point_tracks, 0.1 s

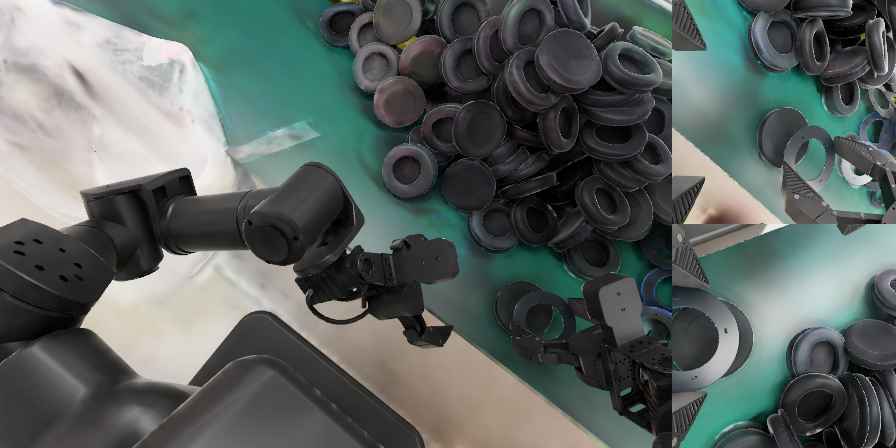R 325 146 722, -16 -13 98, 93 -35 10, 94. L 171 108 722, 64 15 75, 11 95 -29, 108. Camera 793, 0 -29 -96
0: (593.8, 345.5, 0.605)
1: (507.9, 329.2, 0.716)
2: (571.5, 302.5, 0.728)
10: (403.7, 288.3, 0.631)
11: (451.0, 332.5, 0.703)
12: (436.3, 252.9, 0.740)

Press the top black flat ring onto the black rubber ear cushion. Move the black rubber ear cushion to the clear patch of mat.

0: (580.6, 329.2, 0.620)
1: (500.5, 315.1, 0.732)
2: (559.1, 290.8, 0.743)
10: (403.8, 288.3, 0.631)
11: (451.2, 332.7, 0.703)
12: (436.4, 252.9, 0.740)
